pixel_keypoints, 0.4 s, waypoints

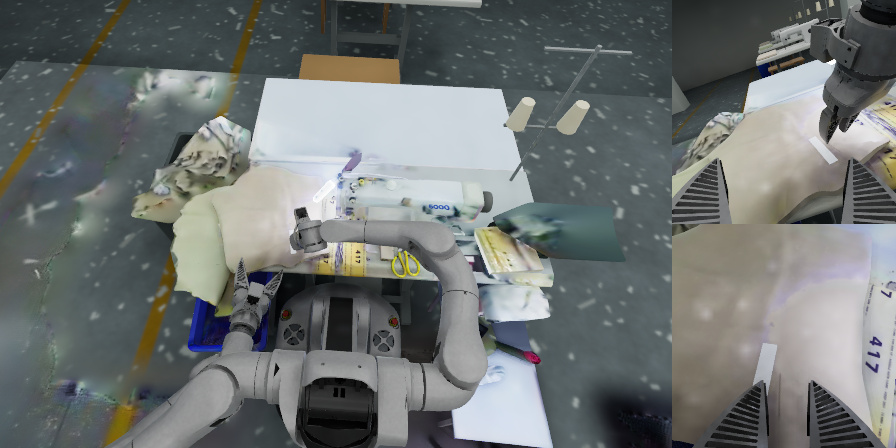R -126 53 1363, -18 6 98, 95 -23 19, 41. L -235 137 1179, 5 -60 80, 93 31 18, 118. Camera 1257, 2 -52 -85

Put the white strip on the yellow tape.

R456518500447520501466516500
